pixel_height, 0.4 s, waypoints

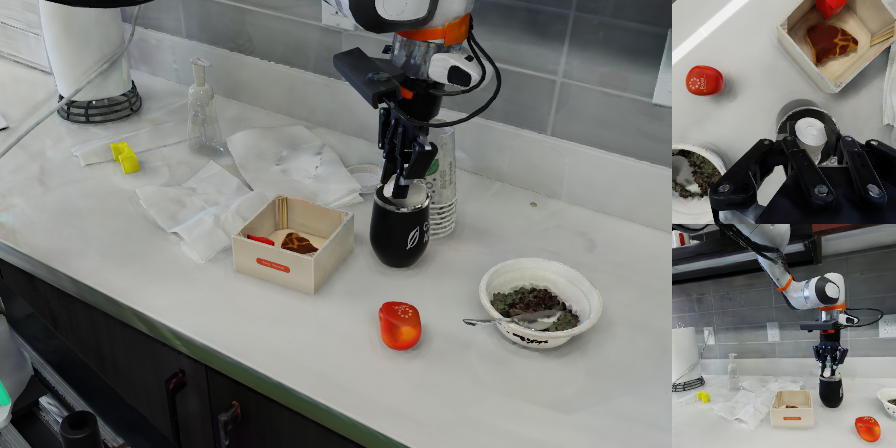R 86 553 933, -16 98 -7, -33 1 94, 33. Camera 687, 0 55 83, 100 -1 0

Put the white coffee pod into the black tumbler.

R394202103502499498467
